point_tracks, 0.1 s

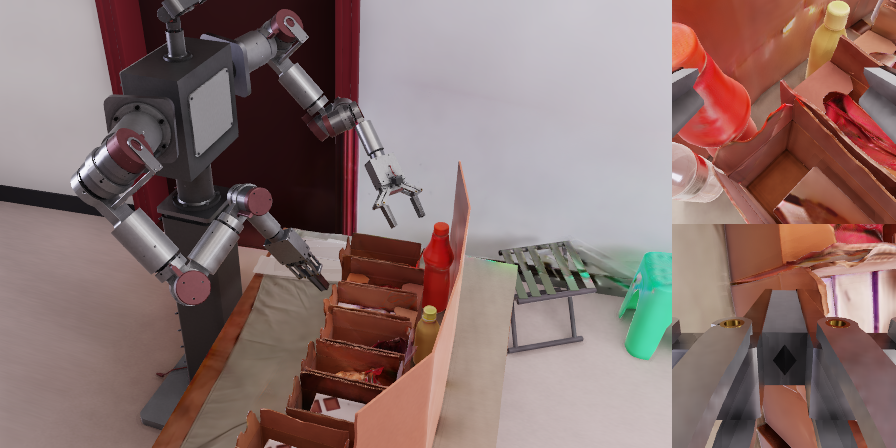R -37 161 1884, 55 65 52, 79 -22 -57, 0. L 200 -2 1935, 40 90 -17, -85 30 -44, 82. Camera 1393, 0 -83 -56
0: (295.9, 256.4, 1.821)
1: (319.3, 285.2, 1.890)
2: (325.2, 283.9, 1.878)
10: (390.8, 184.1, 1.956)
11: (394.0, 228.7, 1.912)
12: (424.0, 217.6, 1.958)

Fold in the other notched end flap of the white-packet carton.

0: (299.3, 258.9, 1.823)
1: (322.6, 287.8, 1.890)
2: (328.5, 286.5, 1.879)
10: (390.8, 184.1, 1.956)
11: (394.0, 228.7, 1.913)
12: (423.9, 217.6, 1.958)
